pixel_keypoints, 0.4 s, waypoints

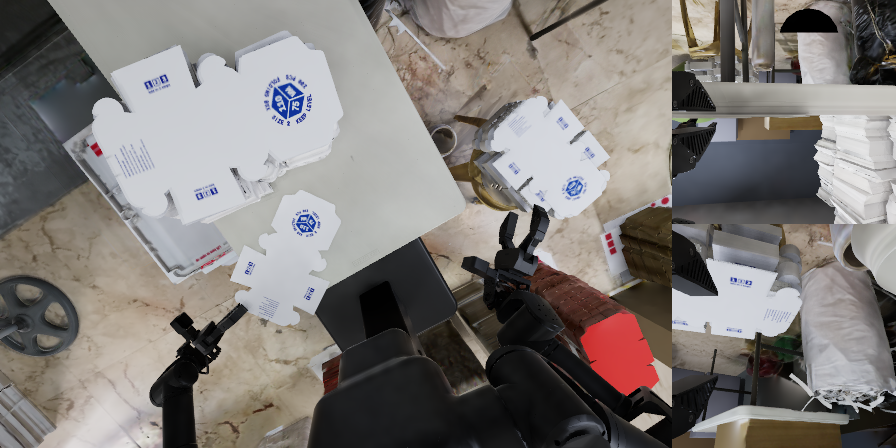R 502 -35 789, 35 -90 25, 21 -19 -96, 75. L -273 246 871, 75 -65 -16, -1 24 -97, 16. Camera 781, 0 24 -97

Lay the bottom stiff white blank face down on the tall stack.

R680543500675486495703475505 L370643488400622488405611498
